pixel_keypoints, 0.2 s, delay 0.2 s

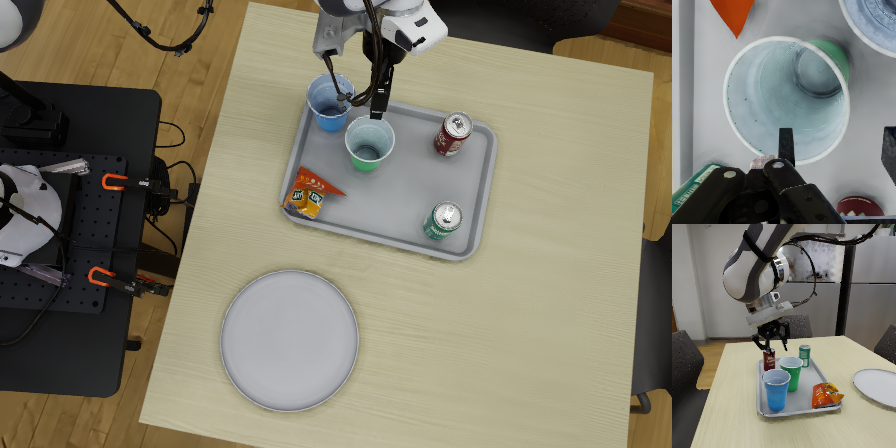R 73 -215 876, -4 51 86, 9 -85 52, 50. Camera 985, 1 -20 -98

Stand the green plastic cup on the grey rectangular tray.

R547234491537343486540298492
